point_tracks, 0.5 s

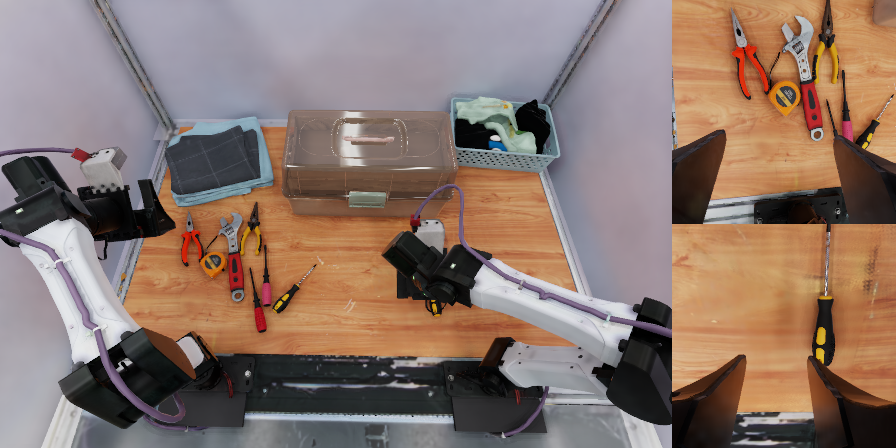R 177 136 799, 4 1 100, 100 -2 -4, 51. L -363 0 713, 17 -19 97, 98 -10 -20, 88. Camera 854, -2 -50 -86
0: (428.9, 296.2, 0.680)
1: (400.8, 286.3, 0.801)
2: (433.3, 285.7, 0.798)
10: (100.5, 238.3, 0.597)
11: (174.1, 221.4, 0.702)
12: (125.6, 226.8, 0.723)

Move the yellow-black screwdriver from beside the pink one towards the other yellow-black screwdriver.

0: (343.3, 290.9, 0.693)
1: (333.7, 280.6, 0.817)
2: (363.6, 292.1, 0.807)
10: (100.5, 238.2, 0.597)
11: (174.2, 221.3, 0.702)
12: (125.7, 226.7, 0.723)
